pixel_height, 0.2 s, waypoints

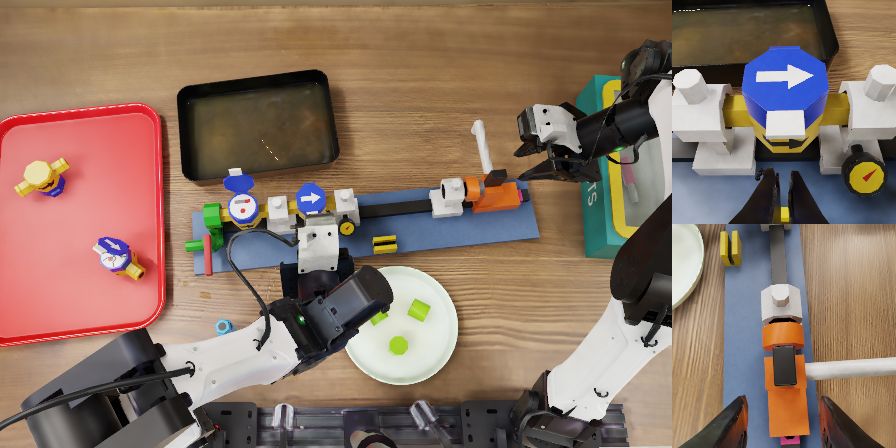R 274 749 337, -64 77 -3, -4 1 100, 36. L -32 813 245, -11 50 86, 99 0 12, 6. Camera 906, 0 95 31, 100 0 0

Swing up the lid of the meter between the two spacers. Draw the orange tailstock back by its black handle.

R515170142500500500501 L315232092501500500499
